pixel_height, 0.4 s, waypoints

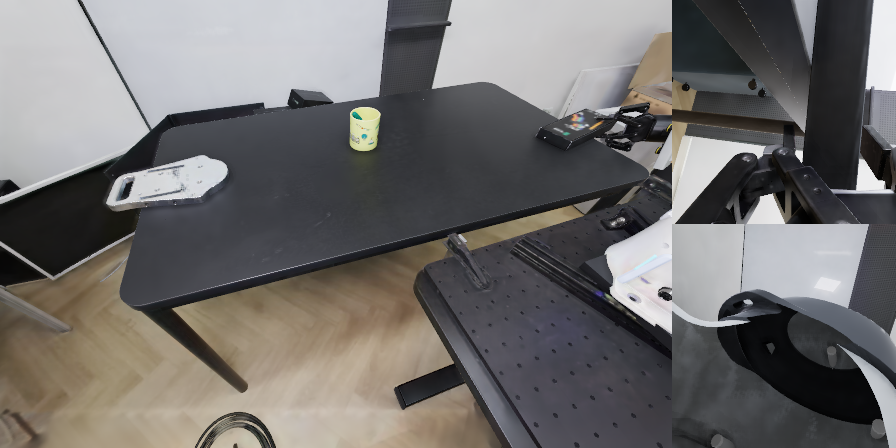R 818 443 813, -74 27 61, -21 -96 17, 52. Camera 457, -1 73 68, 100 2 0

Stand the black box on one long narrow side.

R601123029499499500450
